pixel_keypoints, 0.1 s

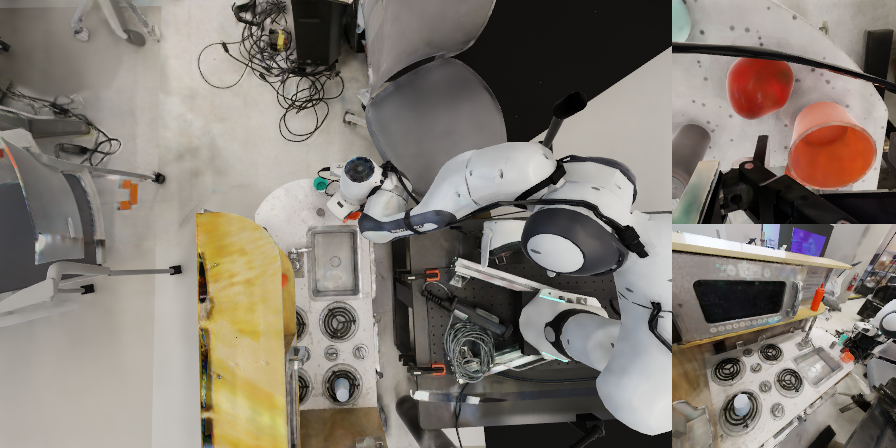R 55 -42 1057, 0 23 97, 100 3 -1, 88. Camera 1078, 0 -6 -100

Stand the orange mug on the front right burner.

R518465500506481500526482500
